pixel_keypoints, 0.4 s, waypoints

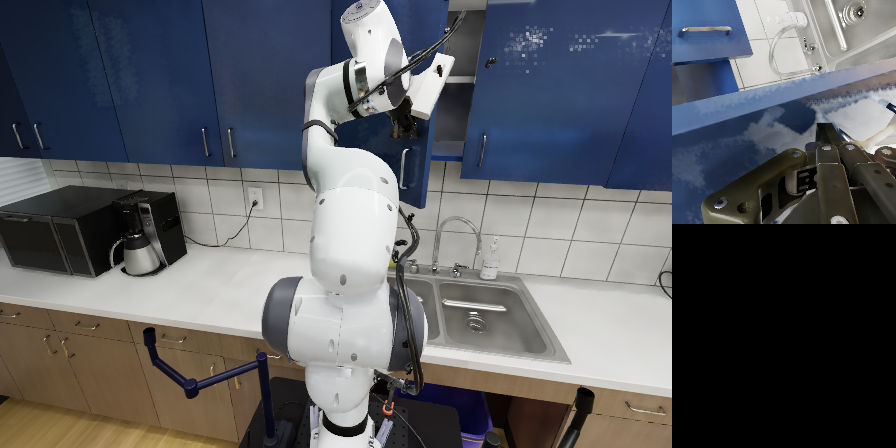R 192 -223 808, 45 36 82, -41 90 -17, 0. Camera 1069, 0 -92 -40

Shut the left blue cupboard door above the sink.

R583318547594358545592367545
